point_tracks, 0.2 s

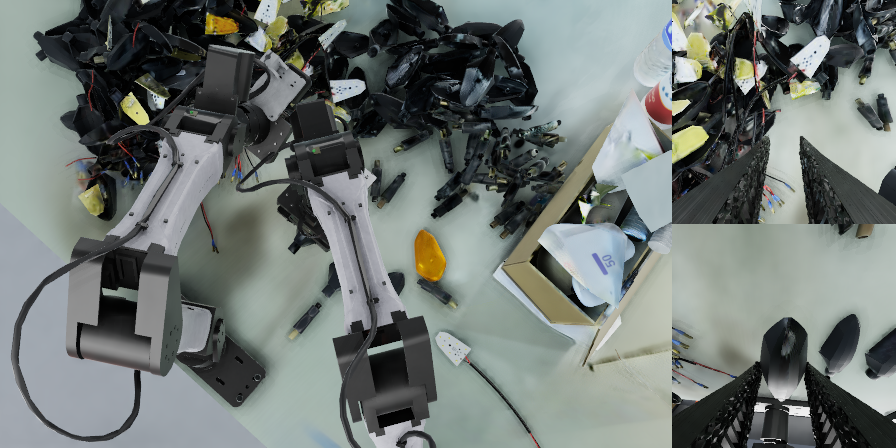R -36 6 1022, -16 32 93, 77 64 -9, 46. L -83 -152 1028, 36 -19 91, 77 62 -18, 33. Camera 1052, 0 -24 -97
0: (322.9, 198.9, 0.910)
1: (294.2, 213.7, 1.025)
2: (328.8, 242.5, 1.019)
10: (240.2, 126.0, 0.919)
11: (293.2, 132.0, 1.024)
12: (266.4, 110.8, 1.033)

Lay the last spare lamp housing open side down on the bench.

0: (321.3, 206.0, 0.938)
1: (297.1, 226.9, 1.051)
2: (325.6, 250.4, 1.043)
10: (238.1, 122.5, 0.920)
11: (291.9, 124.5, 1.024)
12: (265.7, 103.3, 1.031)
